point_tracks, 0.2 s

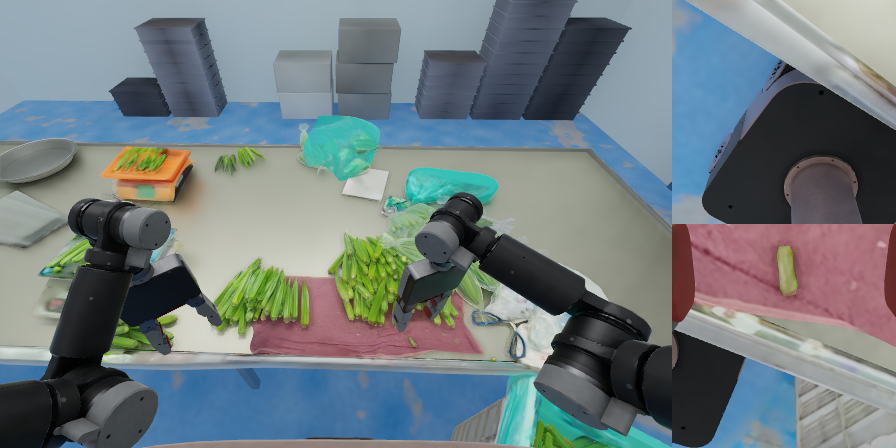R 215 261 797, -1 69 73, 94 -24 23, 80. L -368 277 743, 0 69 72, 85 -38 36, 106. Base. Head 0 47. Camera 864, -1 -69 -73
0: (424.2, 296.9, 0.710)
1: (398.0, 324.9, 0.786)
2: (430.2, 313.3, 0.809)
10: (172.9, 310.1, 0.656)
11: (216.7, 320.0, 0.766)
12: (165.9, 345.7, 0.720)
base: (0.000, 0.000, 0.000)
head: (0.000, 0.813)

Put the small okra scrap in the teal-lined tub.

0: (425.9, 309.0, 0.719)
1: (405.8, 333.4, 0.799)
2: (426.5, 325.7, 0.814)
10: (173.0, 310.1, 0.656)
11: (216.7, 320.0, 0.766)
12: (166.0, 345.7, 0.720)
